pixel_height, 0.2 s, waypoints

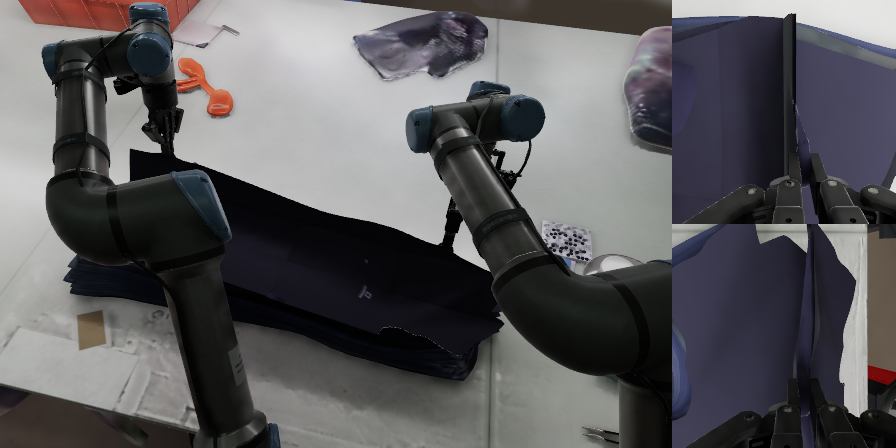R 231 795 576, -20 78 -59, -27 -62 -74, 9. L -405 784 847, -9 96 -25, 31 27 91, 9. Camera 1007, 0 79 62, 100 0 0

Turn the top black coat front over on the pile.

R448242200499501500491 L172151207500500499491
